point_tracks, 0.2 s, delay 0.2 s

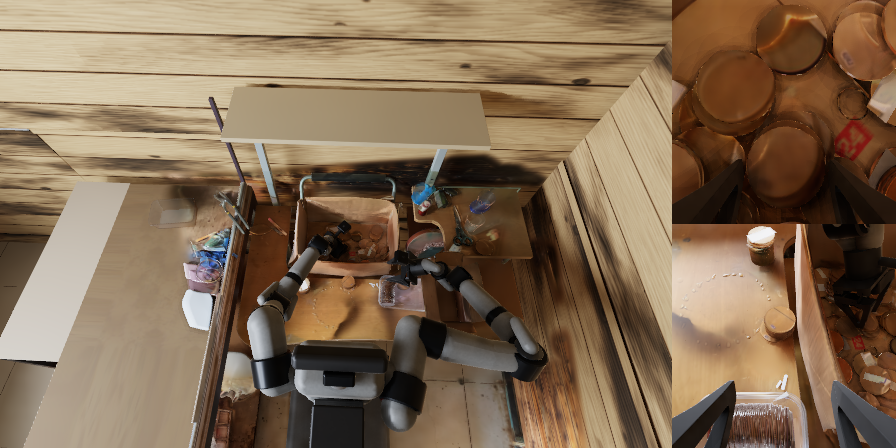R 188 165 1227, -80 20 57, 12 -87 47, 59. L 19 97 1489, 43 17 89, 67 60 -44, 54. Camera 1373, -1 -48 -88
0: (421.8, 266.7, 1.158)
1: (389.2, 282.0, 1.208)
2: (390.2, 260.8, 1.246)
10: (327.9, 243.4, 1.383)
11: (346.5, 252.3, 1.473)
12: (334.7, 241.5, 1.505)

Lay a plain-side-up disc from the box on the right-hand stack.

0: (421.8, 266.7, 1.158)
1: (389.2, 282.0, 1.208)
2: (390.3, 260.6, 1.246)
10: (327.0, 243.3, 1.378)
11: (344.8, 251.6, 1.471)
12: (334.6, 242.1, 1.499)
